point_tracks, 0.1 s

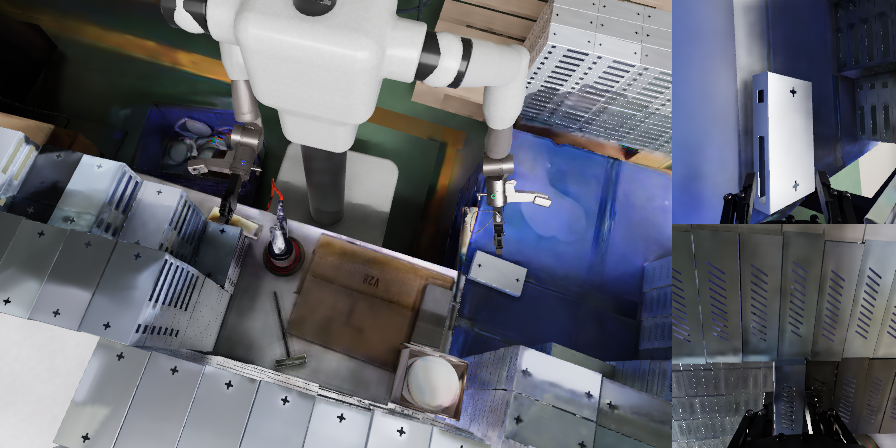R -309 -6 1110, -20 94 -27, -2 28 96, 28. L 507 69 1264, 15 94 32, -26 35 -90, 57. Camera 1288, 0 -33 -94
0: (235.2, 181.8, 1.143)
1: (221.5, 219.2, 1.087)
2: (225.8, 224.1, 1.133)
10: (497.4, 209.6, 1.225)
11: (499.4, 251.0, 1.229)
12: (497.0, 241.1, 1.298)

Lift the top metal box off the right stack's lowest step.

0: (235.6, 180.7, 1.144)
1: (223.1, 219.4, 1.101)
2: (224.9, 221.5, 1.121)
10: (500.3, 205.9, 1.207)
11: (501.6, 248.1, 1.208)
12: (498.8, 238.8, 1.279)
